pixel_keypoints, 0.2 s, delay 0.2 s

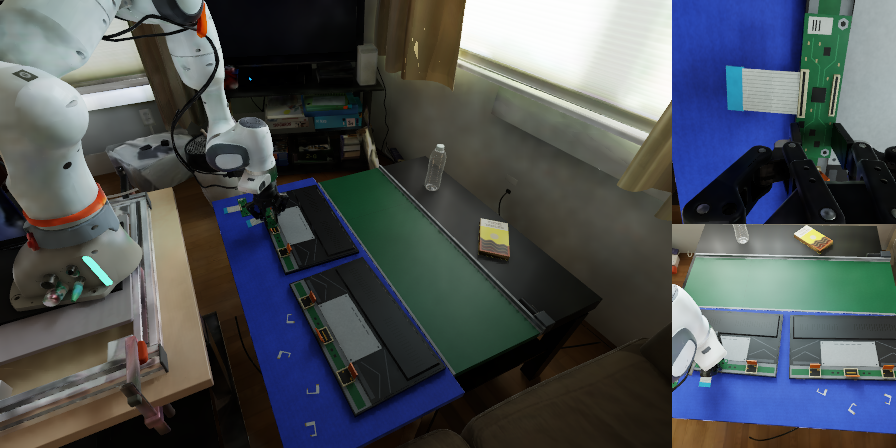R -213 -10 1162, 2 74 67, 91 -29 31, 32. Camera 856, 0 -75 -66

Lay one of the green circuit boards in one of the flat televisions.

R448446514449492515454489507
